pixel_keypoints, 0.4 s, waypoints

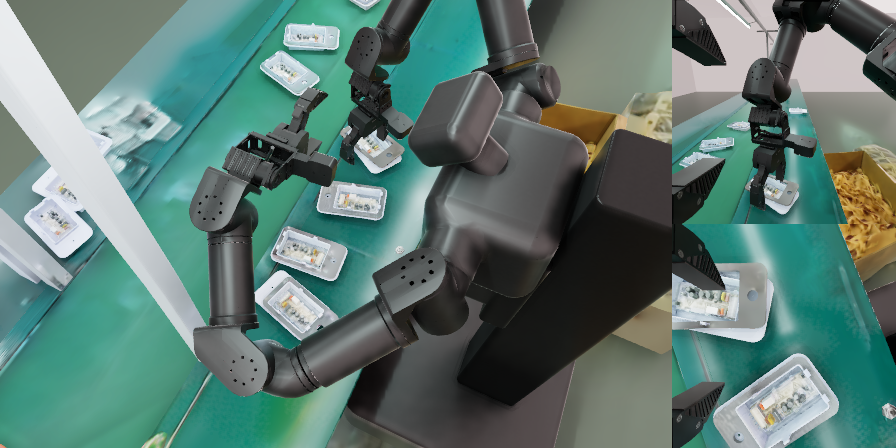R 79 -190 1444, 2 49 87, -73 60 -32, 107. L -27 -226 1092, 42 -59 69, -13 71 69, 108. Camera 1219, -1 -50 -86

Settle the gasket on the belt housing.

R532341509549364509513405508 L459378500
